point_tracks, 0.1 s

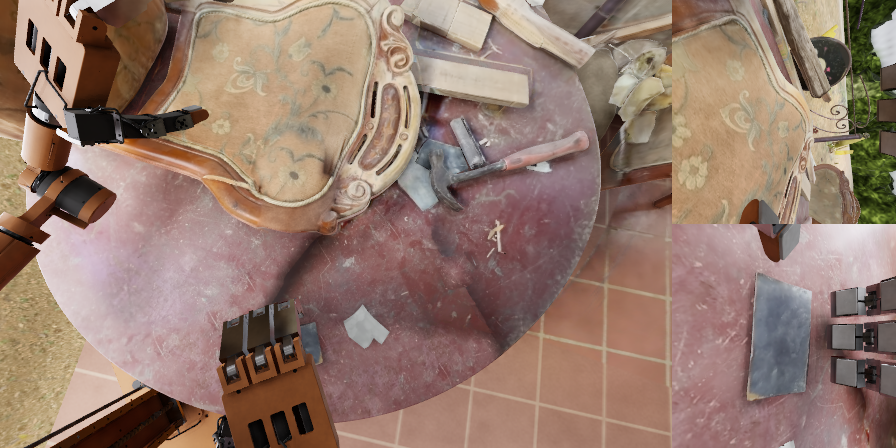R -138 239 490, -20 24 95, -51 80 -31, 63, tips -133 -46 137, -164 -119 133, -140 -148 130, -117 -173 117. L -218 -222 429, 45 -13 88, 9 -98 -19, 121, tips -131 38 143, -216 178 107, -191 208 105, -161 232 94. Camera 565, 1 -21 -98
0: (249.7, 383.5, 0.376)
1: (269.6, 340.5, 0.503)
2: (241.0, 386.5, 0.477)
3: (-0.133, -0.046, 0.137)
4: (-0.164, -0.119, 0.133)
5: (-0.140, -0.148, 0.130)
6: (-0.117, -0.173, 0.117)
10: (96.1, 41.0, 0.323)
11: (191.1, 24.1, 0.415)
12: (191.4, 125.0, 0.442)
13: (-0.131, 0.038, 0.143)
14: (-0.216, 0.178, 0.107)
15: (-0.191, 0.208, 0.105)
16: (-0.161, 0.232, 0.094)

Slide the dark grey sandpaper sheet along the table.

0: (248.5, 371.3, 0.385)
1: (271.1, 339.1, 0.512)
2: (242.2, 383.9, 0.482)
5: (-0.141, -0.148, 0.130)
6: (-0.117, -0.173, 0.118)
10: (96.0, 40.9, 0.322)
11: (191.1, 23.9, 0.415)
12: (191.4, 124.9, 0.442)
13: (-0.131, 0.037, 0.143)
14: (-0.216, 0.177, 0.107)
15: (-0.191, 0.208, 0.106)
16: (-0.160, 0.232, 0.094)
